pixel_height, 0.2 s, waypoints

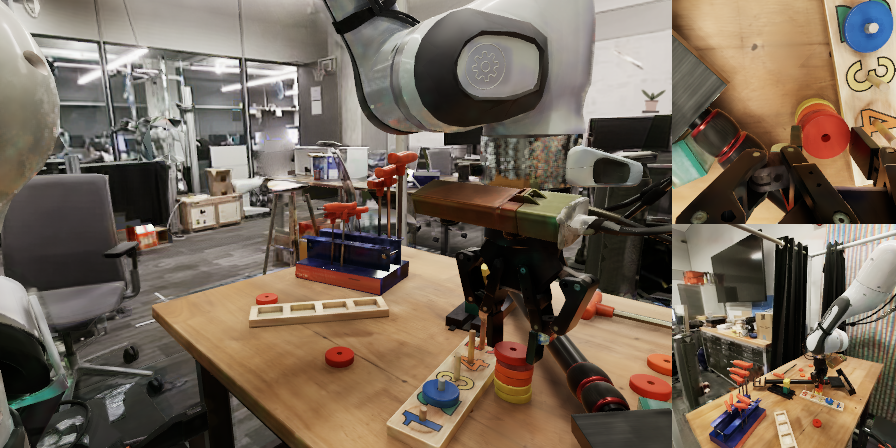R 182 219 399, -1 100 0, -62 -1 79, 35. Camera 277, 0 21 98, 100 2 0

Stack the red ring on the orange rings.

R516346056500501499514
